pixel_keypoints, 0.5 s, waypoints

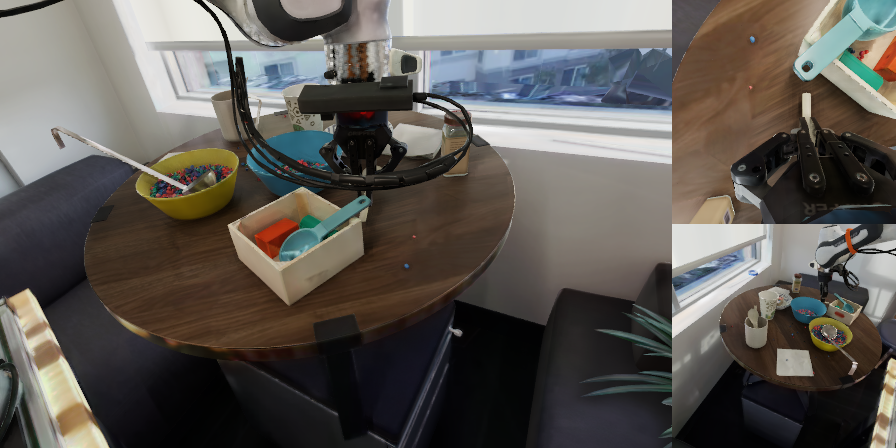R 45 -41 580, 8 89 44, -97 -3 24, 10. Camera 354, -11 -79 -60

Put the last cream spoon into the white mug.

R474140401507276382493283372
